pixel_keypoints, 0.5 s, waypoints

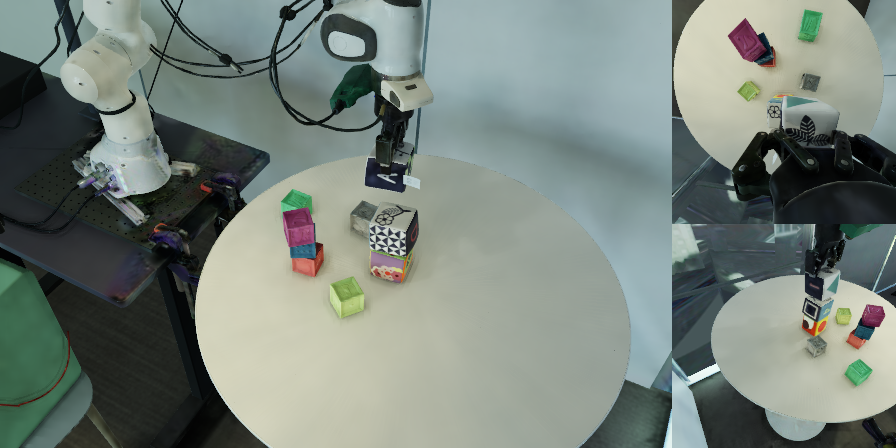R 113 -127 1336, 1 74 68, 34 -64 69, 68. Camera 1115, -1 -71 -71

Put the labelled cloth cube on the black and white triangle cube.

R565380485557463500565441478
